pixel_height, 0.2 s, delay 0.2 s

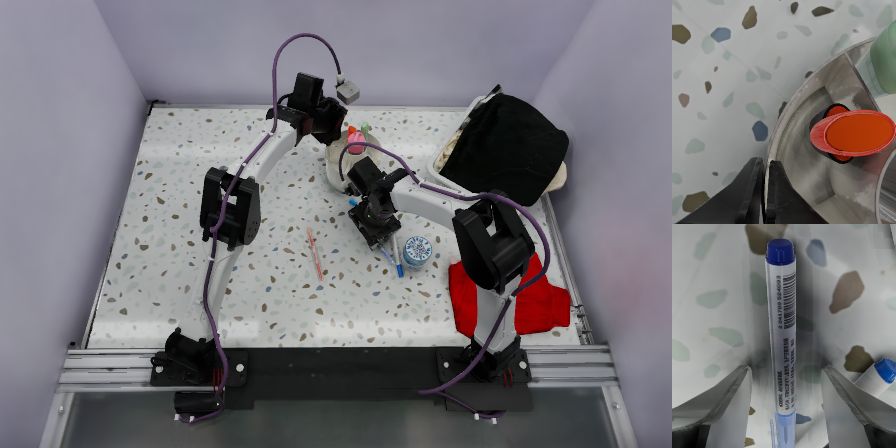R 127 930 452, -9 99 14, 83 -1 56, 37. L 26 850 723, 60 61 52, 65 0 -76, 4. Camera 945, 2 88 47, 100 -3 0

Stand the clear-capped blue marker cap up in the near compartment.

R378243010498500499463 L336134095500499500496
